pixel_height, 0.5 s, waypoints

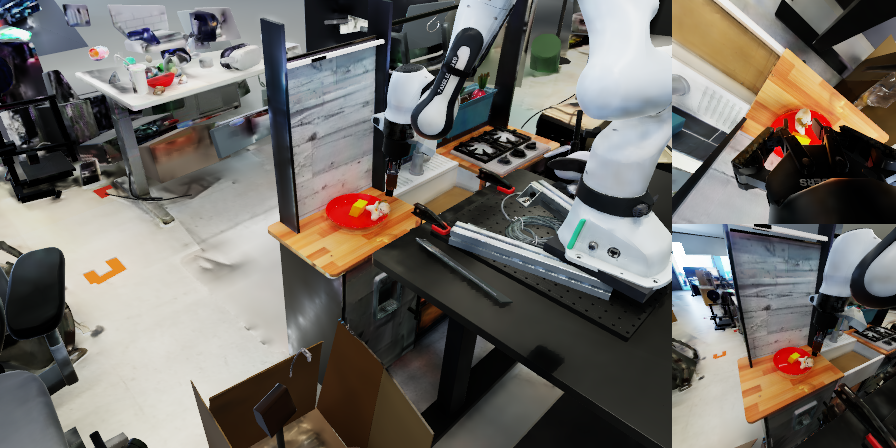R 150 738 1251, -8 100 3, -20 2 -98, 46. Camera 832, 0 57 82, 100 0 0

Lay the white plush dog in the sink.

R375189091499460493530
